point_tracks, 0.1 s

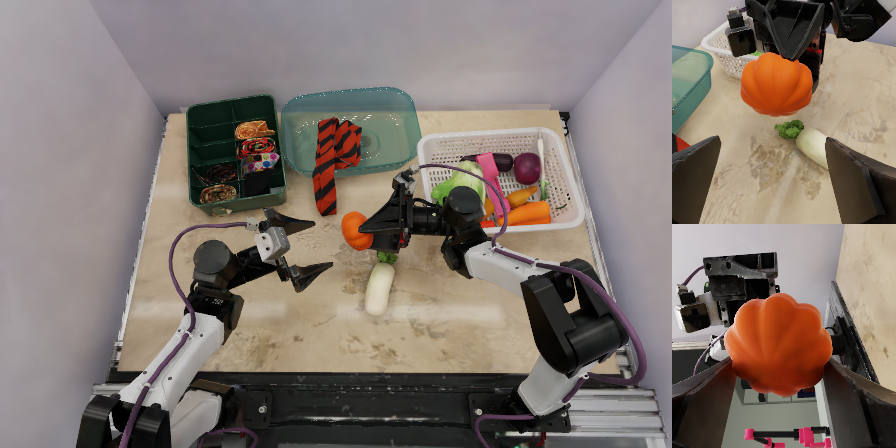R 56 19 773, -100 -5 7, 4 44 90, 70. L -36 38 753, 92 -37 16, 40 84 -36, 86. Camera 921, -2 -38 -92
0: (426.3, 237.2, 0.764)
1: (365.3, 223.7, 0.732)
2: (364.0, 242.7, 0.813)
10: (258.2, 268.0, 0.734)
11: (328.4, 268.1, 0.734)
12: (307.0, 220.6, 0.772)

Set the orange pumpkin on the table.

0: (427.2, 234.8, 0.761)
1: (365.7, 226.0, 0.745)
2: (364.8, 235.9, 0.791)
10: (258.3, 268.1, 0.734)
11: (328.5, 268.1, 0.734)
12: (307.2, 220.7, 0.772)
